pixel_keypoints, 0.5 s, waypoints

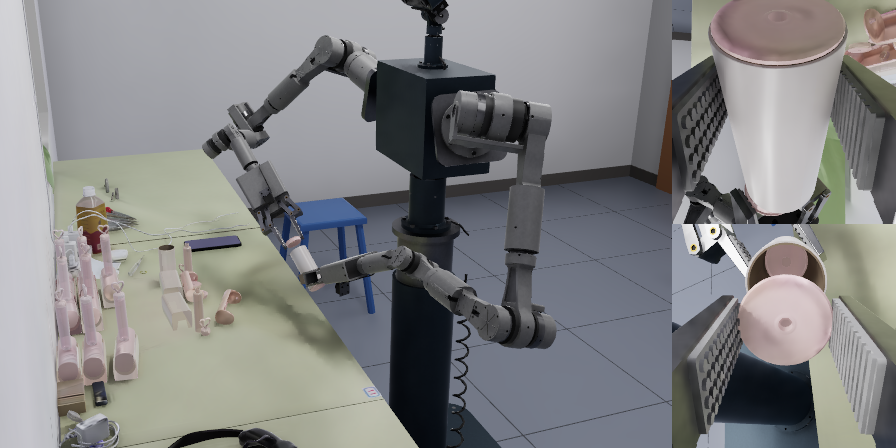R -106 33 1867, 48 81 -33, -87 49 -4, 38. L -54 120 1818, -57 16 81, -78 21 -59, 41. Base. Camera 846, 0 -94 -34

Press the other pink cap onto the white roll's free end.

R433463497464516497447531497 L506568500468581502485573498 B500500500
